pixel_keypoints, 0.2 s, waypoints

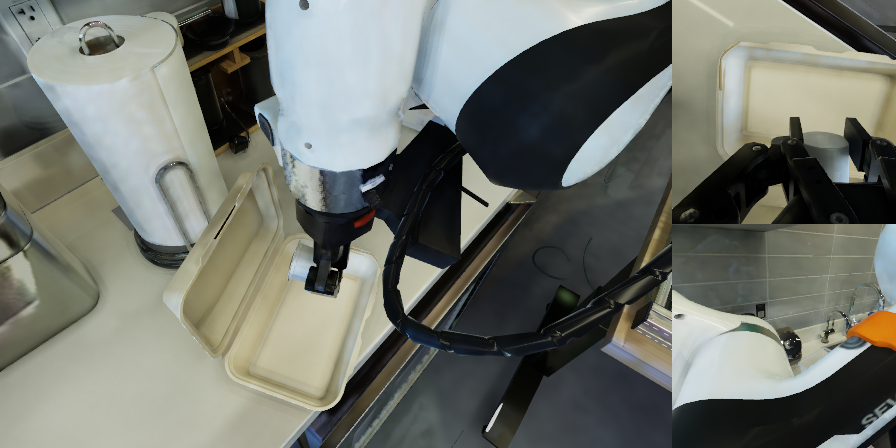R -3 53 466, -2 57 82, -22 80 -56, 36. Camera 555, 0 -60 -80

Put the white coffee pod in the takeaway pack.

R444587552459647515453670558
